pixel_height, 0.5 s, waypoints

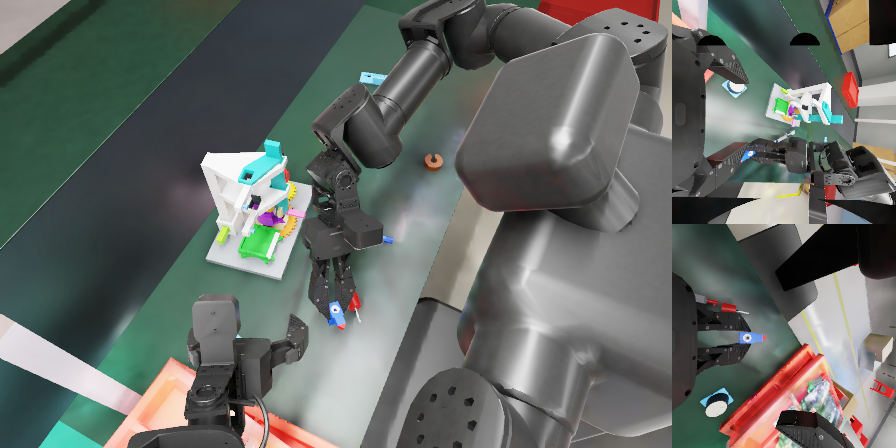R -6 797 310, 3 83 -55, -90 -22 -38, 22. L -125 694 254, -2 71 71, 100 1 2, 108. Camera 886, 0 85 52, 100 0 0

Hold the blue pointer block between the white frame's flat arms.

R315269129480526531478 L281318191500489499499
